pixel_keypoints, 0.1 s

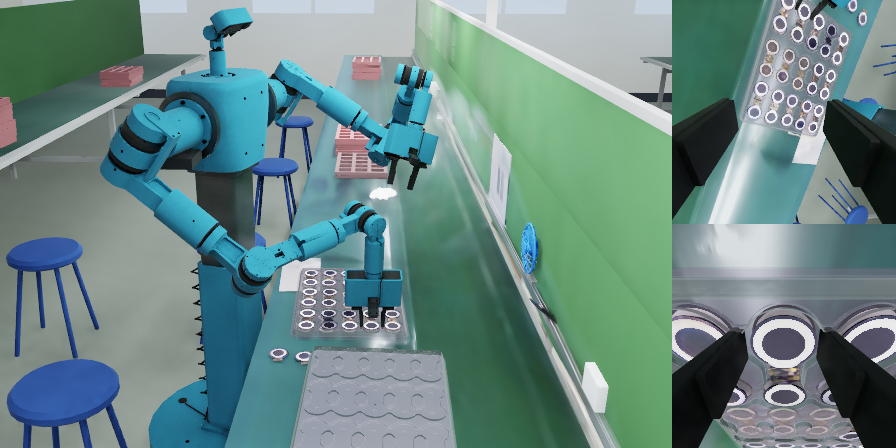R 94 256 1832, 0 84 54, -100 0 1, 47. L 185 -118 2002, -25 97 4, -90 -22 -39, 58. Camera 900, 0 -94 -34

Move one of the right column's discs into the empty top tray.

R537592501546647501524647501 L574380499554436500574444498
